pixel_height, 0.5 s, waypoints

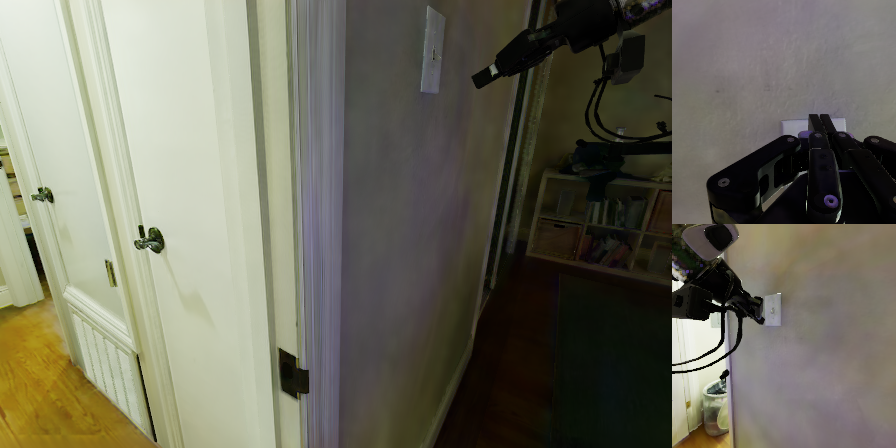R 238 -55 584, -72 50 48, -58 -4 -82, 0. Camera 236, 0 32 95, 100 -1 0

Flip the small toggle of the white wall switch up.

R469072302511496510500
